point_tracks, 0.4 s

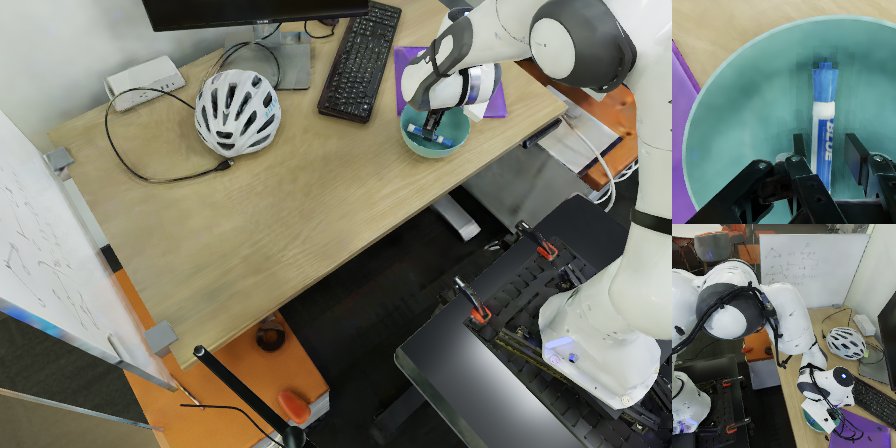R 237 -231 1191, -1 46 89, -42 81 -42, 36. Camera 987, 1 -46 -89
0: (440.7, 98.1, 1.084)
1: (434.6, 123.4, 1.203)
2: (427.2, 139.6, 1.179)

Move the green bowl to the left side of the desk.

0: (442.9, 88.0, 1.027)
1: (439.3, 108.5, 1.152)
2: (427.9, 134.2, 1.123)
